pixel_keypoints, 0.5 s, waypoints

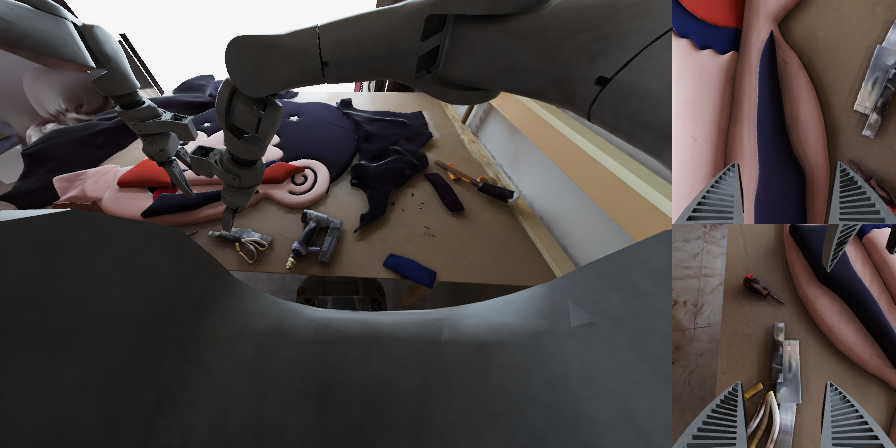R -293 -22 561, -46 47 75, 14 -80 59, 83. L -470 -136 641, 1 60 80, 18 79 -59, 96. Base. Head 0 54. Camera 557, 0 -60 -80

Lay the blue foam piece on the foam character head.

R455413656443466669455428639 L334390500355459495364421504 B500500500
